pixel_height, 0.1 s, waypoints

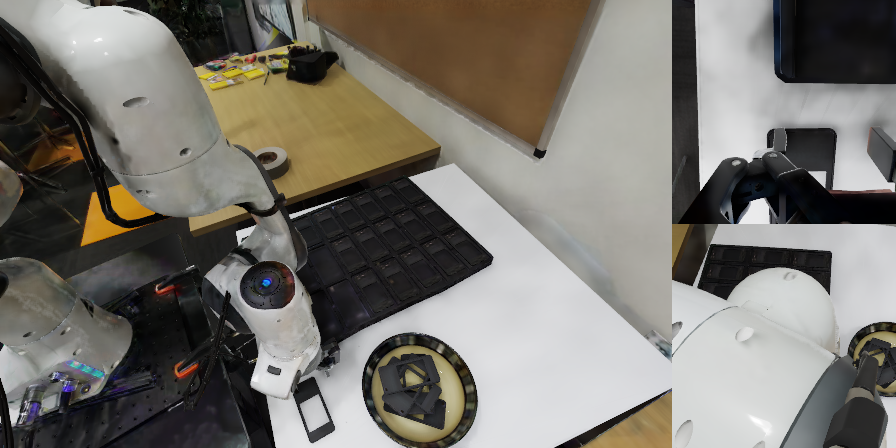R -118 683 234, 0 100 0, 90 0 43, 63. Camera 696, -7 71 70, 100 10 0

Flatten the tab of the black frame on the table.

R311379018500501500500
